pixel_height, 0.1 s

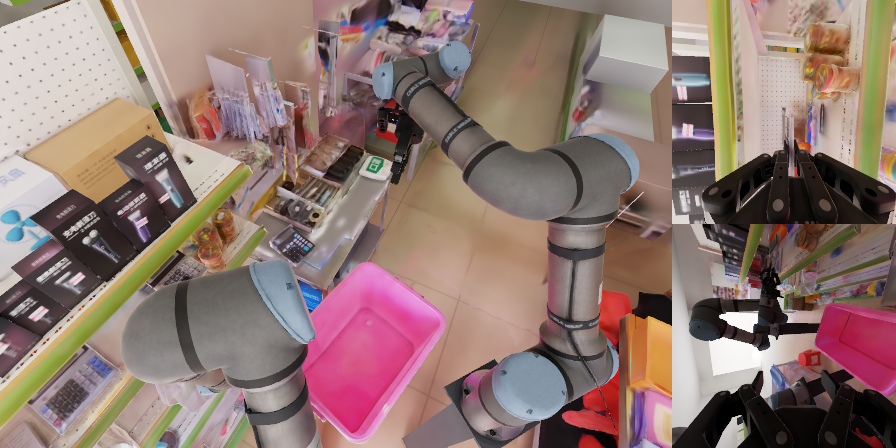R 146 615 622, -33 47 -82, 17 88 44, 88. L -363 740 393, -85 13 51, 12 99 -5, 10. Camera 1186, 0 79 61, 100 0 0

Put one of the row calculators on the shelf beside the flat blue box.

R394179570500500500499 L182288445498494500490
